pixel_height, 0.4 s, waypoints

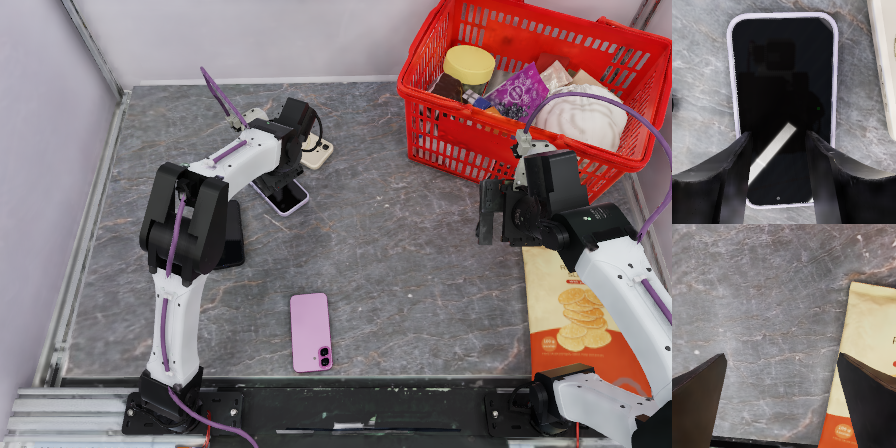R 256 789 431, -10 78 62, 100 9 4, 83. L -160 922 623, -35 83 44, 77 -1 63, 38. Camera 957, -3 87 49, 100 3 0

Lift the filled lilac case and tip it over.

R431202144507479499500 L259167106501499501501
